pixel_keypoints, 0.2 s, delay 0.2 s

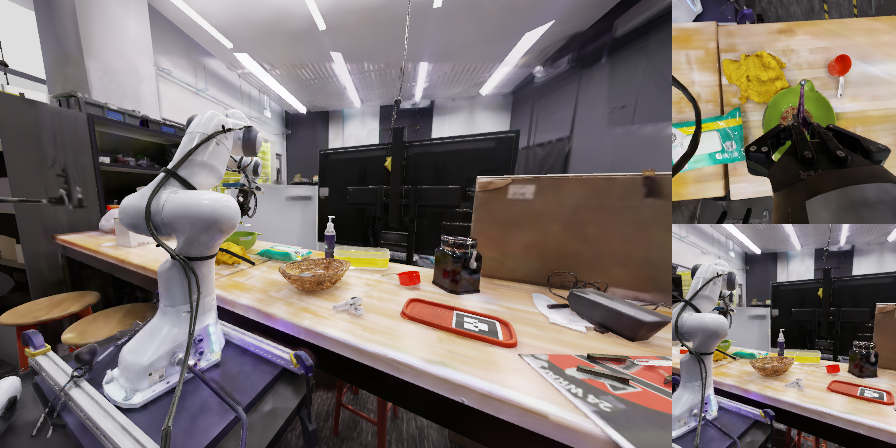R -507 -16 1126, -21 96 -18, -85 -9 52, 16. Camera 306, 1 -99 -13

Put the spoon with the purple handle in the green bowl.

R406468521400500522398500515
